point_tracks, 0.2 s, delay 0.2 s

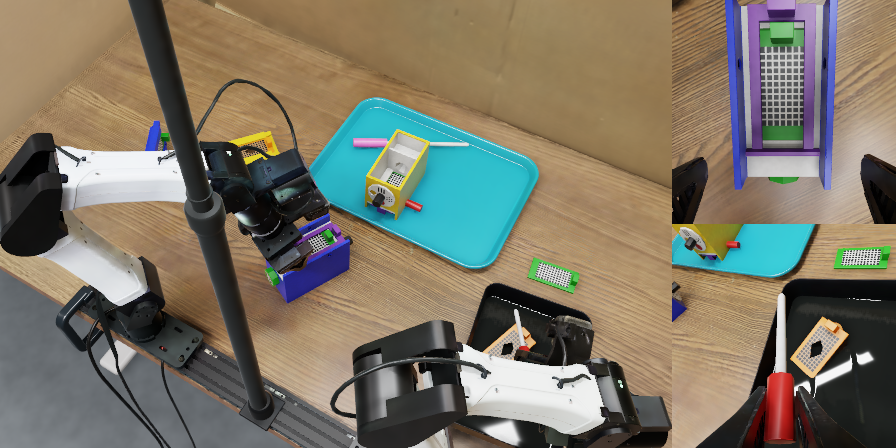R 271 194 960, -10 -26 96, 95 27 17, 15. L -84 34 1111, 25 40 88, 55 69 -47, 89. Camera 1067, -1 -56 -83
0: (560.2, 402.6, 0.845)
1: (514.4, 356.4, 0.957)
2: (536.2, 362.2, 0.963)
10: (259.8, 214.6, 1.005)
11: (302.5, 268.2, 1.085)
12: (268.8, 222.0, 1.136)

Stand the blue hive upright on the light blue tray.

0: (515.7, 391.3, 0.887)
1: (469.5, 346.7, 0.994)
2: (481.3, 347.6, 1.000)
10: (265.8, 223.3, 1.032)
11: (304.1, 277.4, 1.112)
12: (271.4, 231.3, 1.163)
